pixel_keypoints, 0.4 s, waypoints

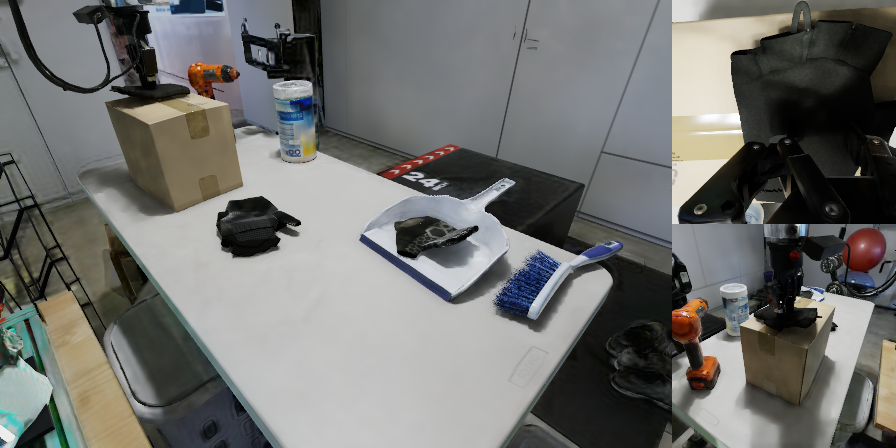R -460 -339 909, 3 86 51, -66 -37 65, 42. Camera 434, -3 -84 -54

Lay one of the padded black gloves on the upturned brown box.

R301219512318300529314298499
